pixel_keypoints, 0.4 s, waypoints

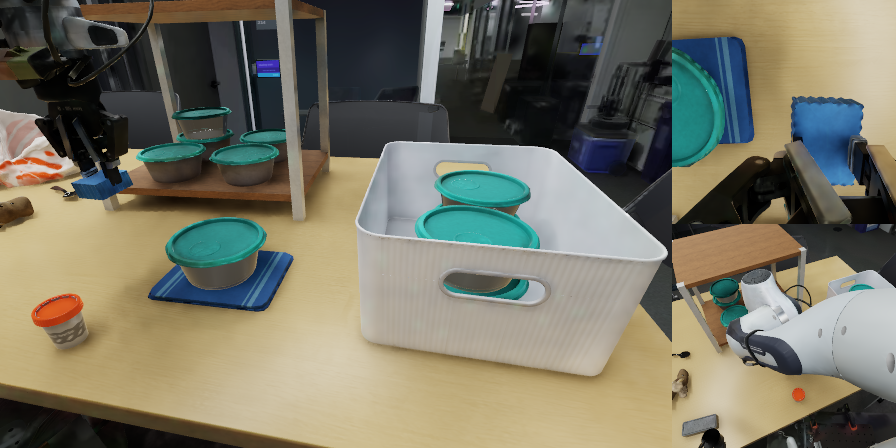R -353 -71 542, 5 88 47, -97 -7 24, 36. Camera 338, -2 -89 -46

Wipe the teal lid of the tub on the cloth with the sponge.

R324319478348447483338444472
